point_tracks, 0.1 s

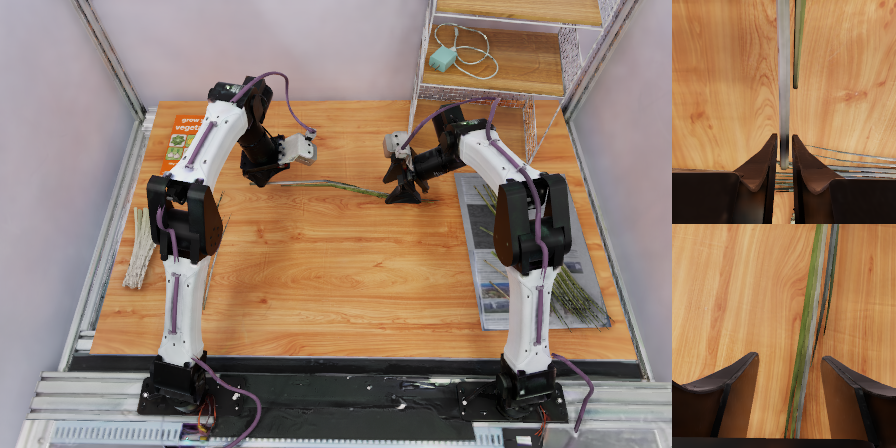R 117 -78 1050, -85 31 43, -9 -89 45, 46. L -162 -97 1057, 27 49 83, 2 86 -51, 6. Camera 960, -2 -50 -86
0: (439.7, 169.7, 0.997)
1: (390.9, 201.9, 1.035)
2: (386.6, 176.5, 1.064)
10: (239.7, 146.8, 0.957)
11: (262.9, 185.2, 1.050)
12: (263.6, 175.7, 1.063)

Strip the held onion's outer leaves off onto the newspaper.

0: (439.8, 169.7, 0.998)
1: (390.9, 201.9, 1.035)
2: (386.7, 176.4, 1.064)
10: (232.8, 150.1, 0.899)
11: (258.4, 189.0, 0.994)
12: (257.9, 180.0, 1.006)
